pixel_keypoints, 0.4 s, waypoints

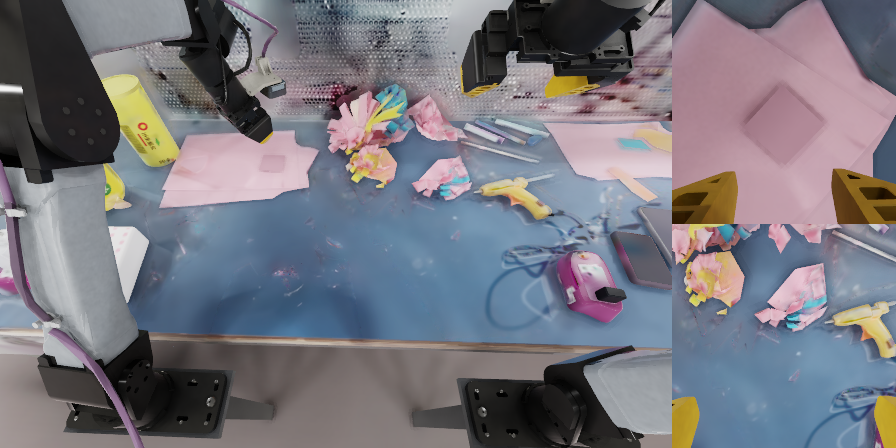R 219 -169 336, 2 14 99, 100 1 -2, 87. L -166 -198 585, 26 38 89, 66 61 -45, 45. Camera 461, -2 -59 -81

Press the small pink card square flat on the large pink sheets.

R770153500631295500723295500 L389296506432377501415354507
